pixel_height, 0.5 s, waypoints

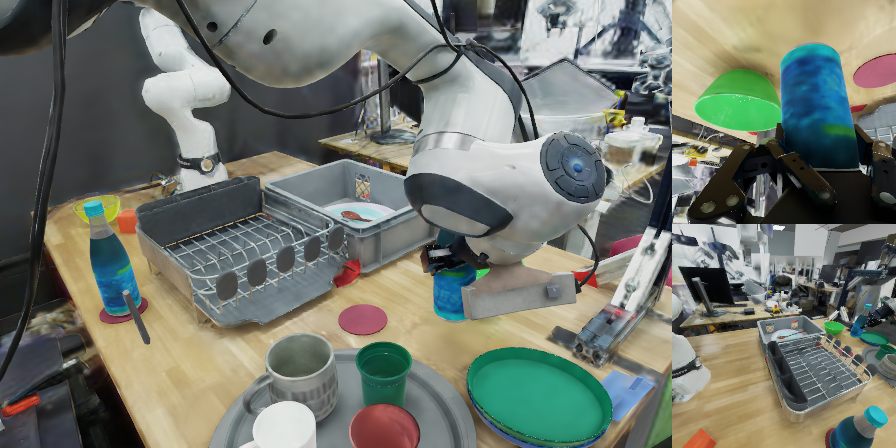R 167 374 618, -11 71 70, -99 0 -16, 66. Camera 515, -2 42 91, 100 6 0

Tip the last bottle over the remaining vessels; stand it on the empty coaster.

R453266174475500502460
